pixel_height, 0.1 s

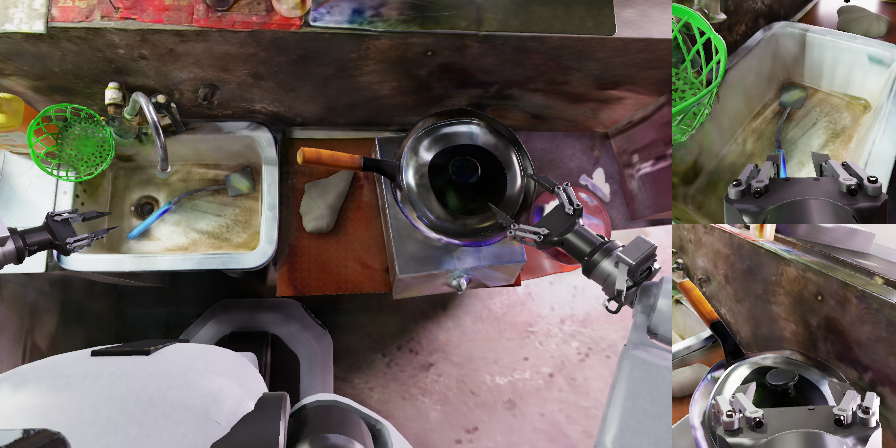R 345 674 203, -48 50 73, 73 -23 64, 81. L -443 908 188, 58 70 41, 54 4 -84, 35. Camera 1113, 6 98 20, 100 -6 0

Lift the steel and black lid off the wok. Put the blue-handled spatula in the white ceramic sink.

R509190439500500500501 L099224239501500500501
